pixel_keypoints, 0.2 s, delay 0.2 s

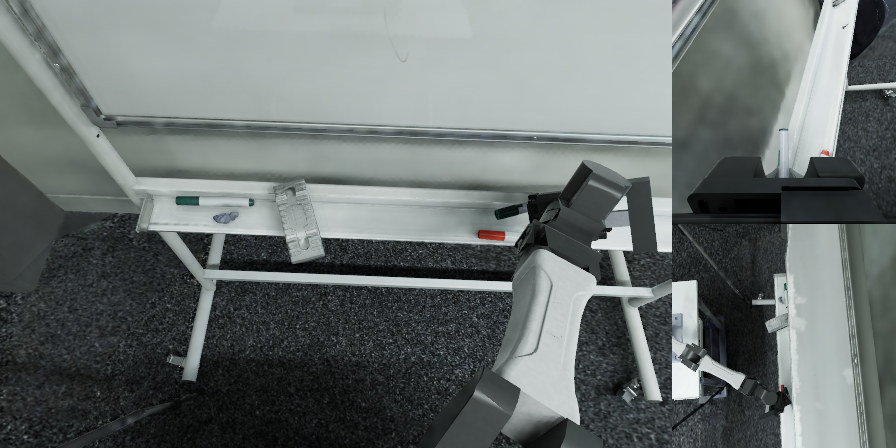R 336 -31 698, 54 -29 79, 24 95 19, 15. Camera 695, 1 -45 -89

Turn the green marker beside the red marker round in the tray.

R688504573709474559706500559
